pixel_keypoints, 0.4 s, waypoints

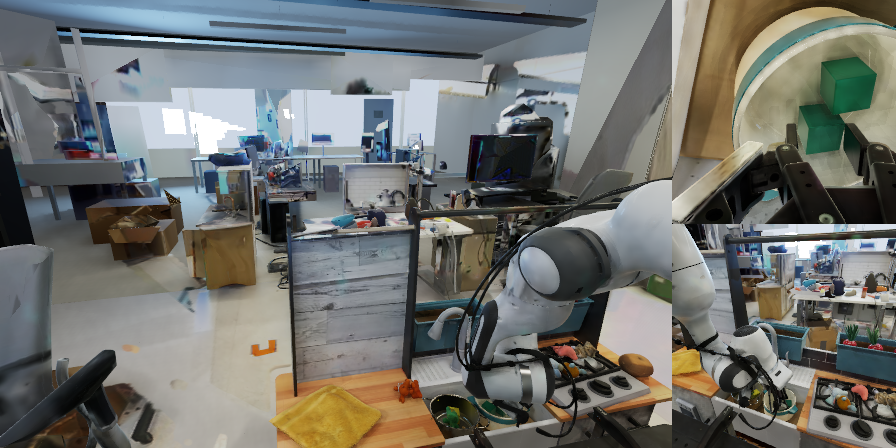R 485 523 908, 17 84 52, -55 -36 76, 40. Camera 711, 0 -96 -28

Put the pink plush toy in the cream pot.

R680683453683733459664716451
